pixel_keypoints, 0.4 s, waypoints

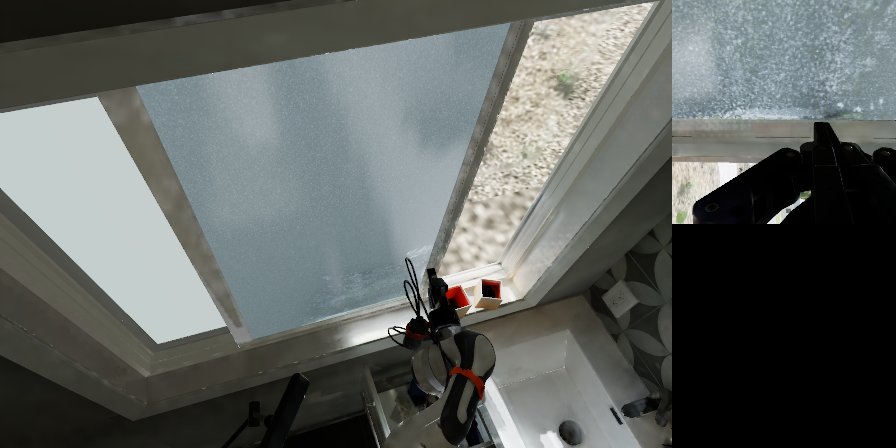R 255 130 1148, -10 -80 59, -1 -59 -81, 0. Camera 1387, 0 -57 -82

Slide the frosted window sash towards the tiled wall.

R608627509597569509598563509
